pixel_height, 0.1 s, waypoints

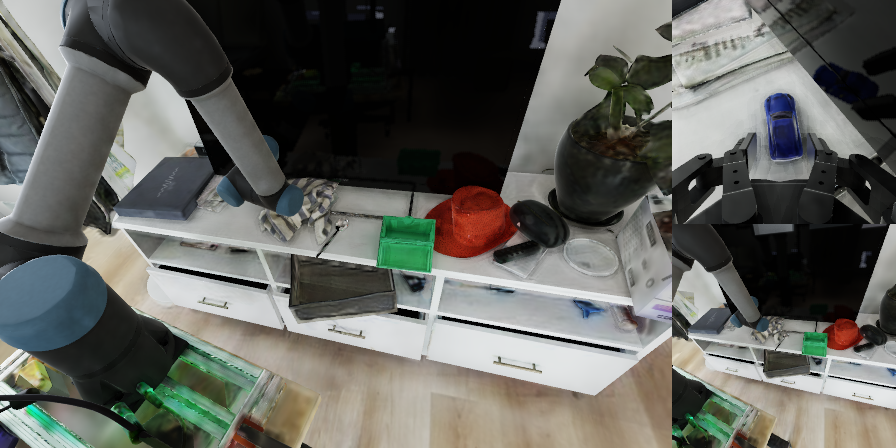R -337 666 856, -38 82 43, 76 1 65, 46. Camera 692, -7 70 71, 99 10 0

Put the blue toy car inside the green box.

R257192025501500500460
